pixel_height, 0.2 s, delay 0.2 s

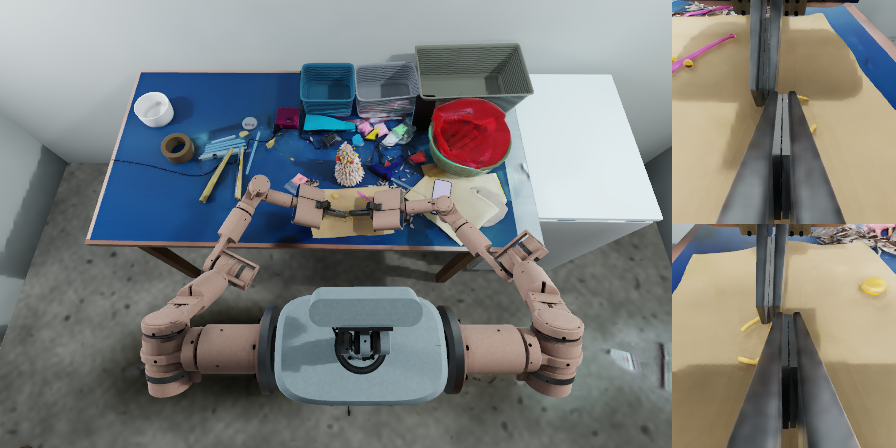R 44 1167 515, -91 40 8, 9 -1 100, 0. L 7 1166 507, 91 40 -9, -9 -1 -100, 0. Camera 1186, -2 93 37, 100 2 0

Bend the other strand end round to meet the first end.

R353214019500500500500 L343215021500500500500
